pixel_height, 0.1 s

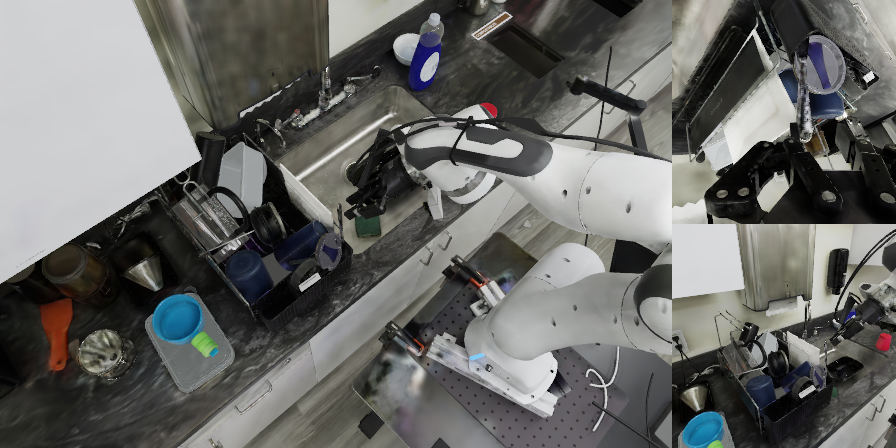R 32 932 516, -71 69 -15, -11 -32 -94, 42. Camera 1367, 0 89 45, 100 0 0

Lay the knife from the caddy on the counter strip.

R344207423502502498499
